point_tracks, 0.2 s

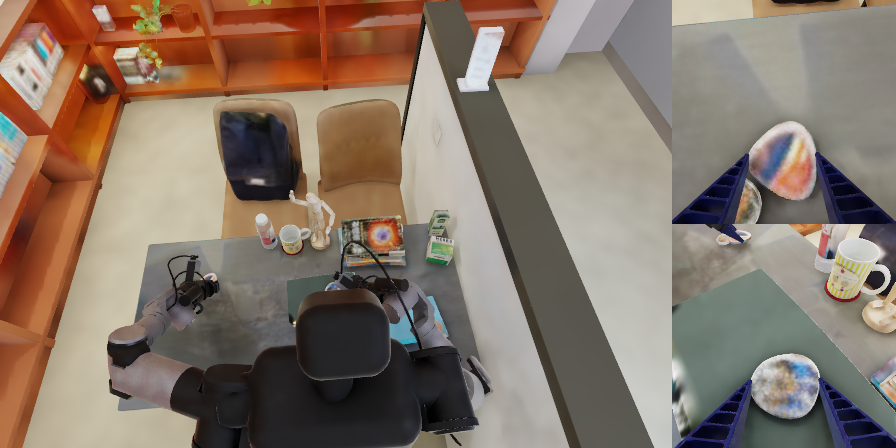R -5 225 1252, -70 2 71, 43 -78 45, 61. L -473 212 1393, 1 -17 99, 100 0 -1, 62. Camera 1336, -2 -50 -86
0: (361.8, 296.2, 1.166)
1: (329.1, 302.6, 1.234)
2: (339.7, 281.4, 1.270)
10: (195.5, 293.0, 1.275)
11: (218.8, 281.5, 1.393)
12: (196.7, 281.5, 1.394)

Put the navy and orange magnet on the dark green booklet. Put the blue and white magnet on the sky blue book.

0: (362.5, 292.9, 1.141)
1: (330.0, 297.9, 1.211)
2: (339.2, 279.8, 1.242)
10: (195.1, 291.7, 1.268)
11: (216.9, 280.1, 1.386)
12: (198.3, 280.1, 1.387)
